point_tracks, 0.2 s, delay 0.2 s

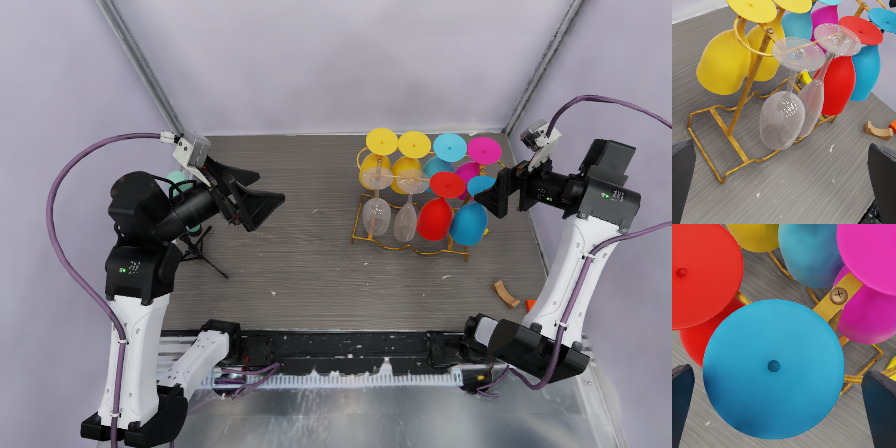R 331 -78 736, -53 -38 76, 81 -49 32, 87. L -128 -67 625, 77 -55 33, 61 47 -64, 87. Camera 973, -3 -49 -87
0: (552.9, 206.2, 0.645)
1: (477.9, 198.3, 0.719)
2: (512.3, 174.9, 0.753)
10: (202.6, 222.9, 0.585)
11: (278.8, 198.6, 0.590)
12: (249.8, 174.4, 0.659)

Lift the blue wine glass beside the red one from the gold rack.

0: (545.8, 204.3, 0.655)
1: (472.9, 196.3, 0.730)
2: (507.8, 172.9, 0.762)
